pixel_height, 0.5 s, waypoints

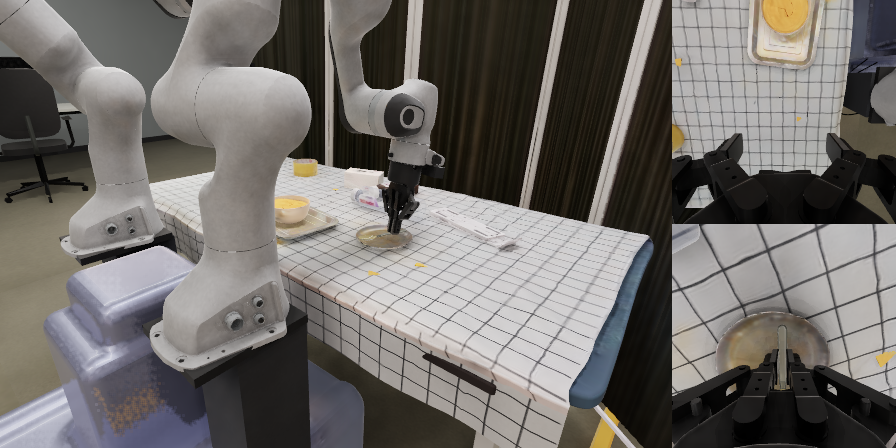R 142 358 875, -14 98 -11, 42 -4 -91, 8. L -286 87 1150, -1 100 0, -69 0 -73, 85. Camera 397, 0 38 93, 100 0 0

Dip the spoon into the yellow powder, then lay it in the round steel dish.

R395226032503499500492
